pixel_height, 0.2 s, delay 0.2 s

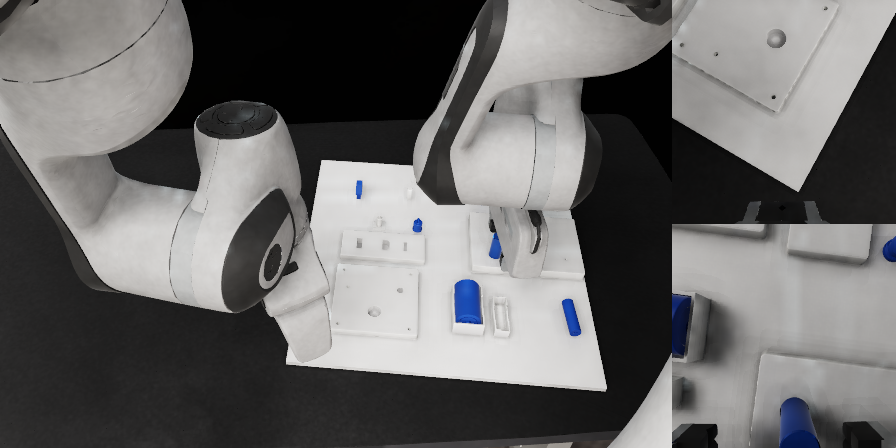R 220 657 614, 0 100 -1, -4 1 100, 57. L -58 623 474, 9 99 4, 41 -1 -91, 0. Camera 710, 0 71 70, 100 0 0

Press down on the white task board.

R497246038501499500502 L299329043500505499500
